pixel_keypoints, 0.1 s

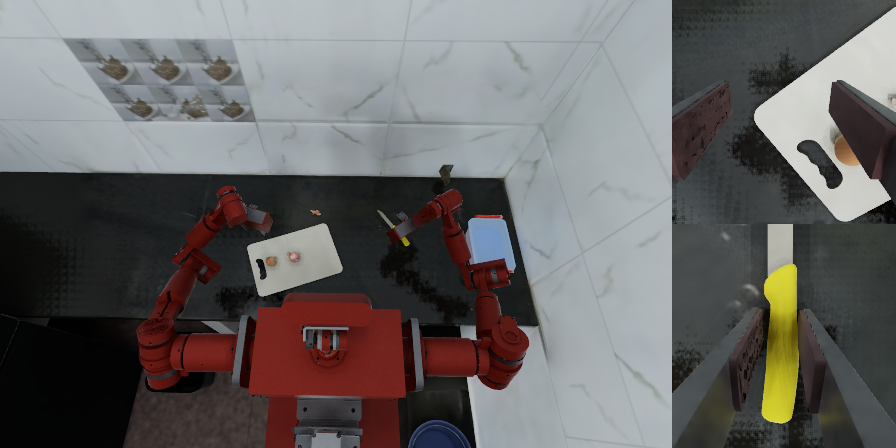R 233 32 1303, -15 24 96, 84 -49 25, 20. L -283 18 1241, 4 33 94, 95 28 -14, 59. Camera 1208, -1 -46 -89

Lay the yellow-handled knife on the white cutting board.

R570501492557515494562510492 L411491500429513501412504500
